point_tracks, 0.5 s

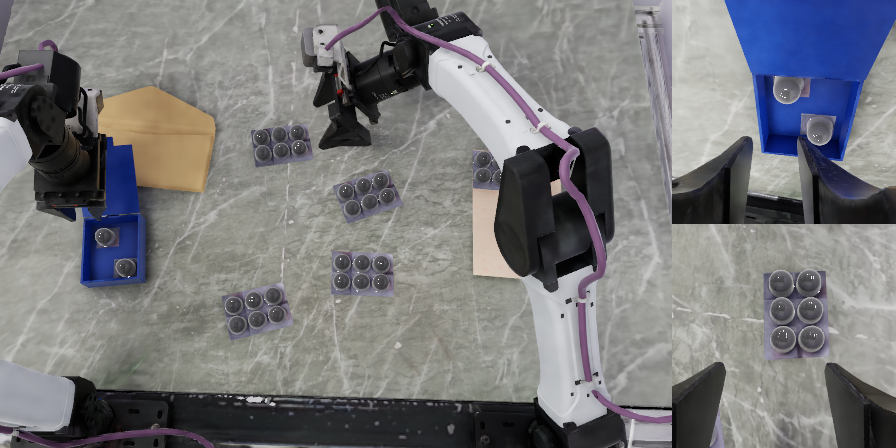R -21 -151 831, -86 28 43, -13 -93 34, 67. L -346 -20 784, -16 21 96, 99 -3 17, 29. Camera 833, 1 -33 -94
0: (396.0, 88.6, 0.780)
1: (325.3, 146.6, 0.817)
2: (317.9, 94.8, 0.846)
10: (56.9, 184.8, 0.669)
11: (103.1, 208.9, 0.789)
12: (64.9, 209.8, 0.780)

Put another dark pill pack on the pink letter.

0: (351.1, 85.5, 0.792)
1: (283.9, 143.8, 0.828)
2: (276.7, 92.0, 0.857)
10: (55.0, 186.4, 0.666)
11: (102.1, 210.1, 0.785)
12: (64.4, 211.5, 0.778)
